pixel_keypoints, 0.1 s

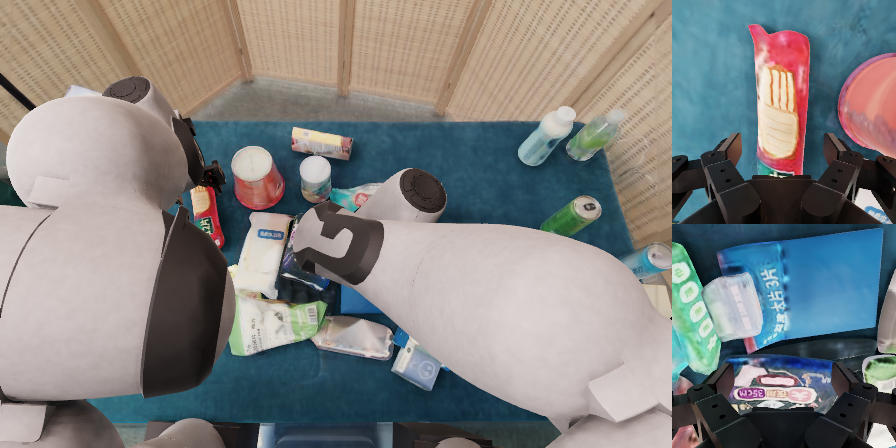R 23 59 808, -28 32 91, -18 91 -37, 85. L -302 -64 860, -1 38 92, 96 -26 12, 74. Camera 851, 2 -38 -93

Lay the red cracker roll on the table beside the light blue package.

R531517500515506501507581499 L348420524388452522343469520
